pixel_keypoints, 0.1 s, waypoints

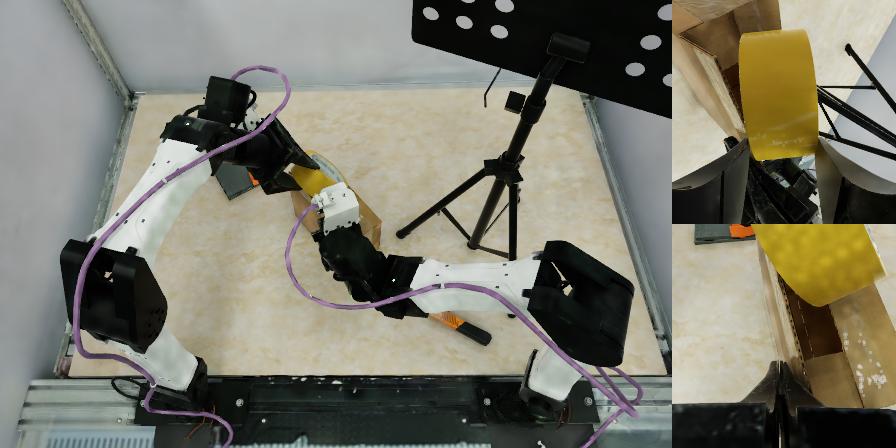R -16 16 927, -38 -56 74, 91 -38 18, 0. L -59 -92 896, 58 3 81, 62 -66 -42, 46. Camera 950, -3 -48 -87

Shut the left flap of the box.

R522577508491521510500515509 L398433506460419493455431477
